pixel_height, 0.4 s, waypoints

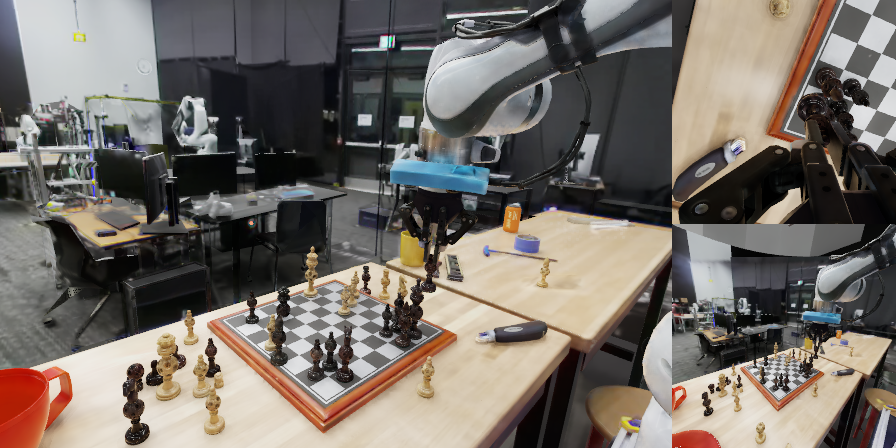R 177 206 614, 0 100 6, -89 -3 45, 9. Camera 419, 1 25 97, 100 -4 0

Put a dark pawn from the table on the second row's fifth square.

R390250214494508500491
